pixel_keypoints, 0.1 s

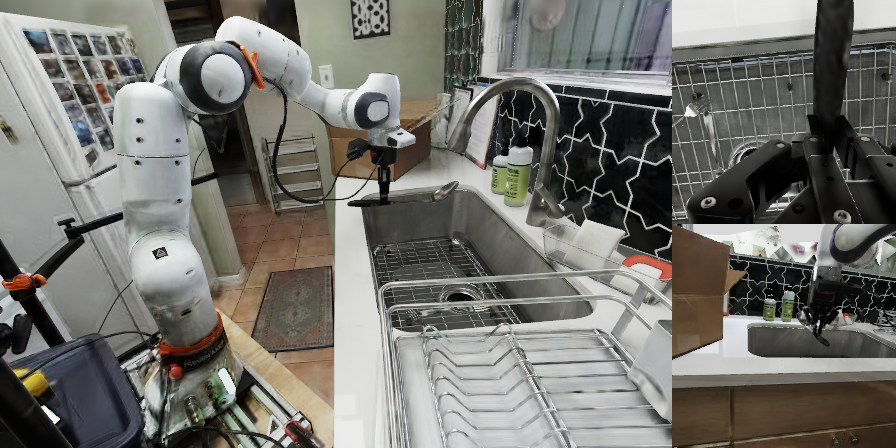R 144 -75 997, 6 89 44, 10 -45 89, 16. Camera 707, -12 -89 -44

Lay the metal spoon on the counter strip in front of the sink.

R548405500548464507547461494
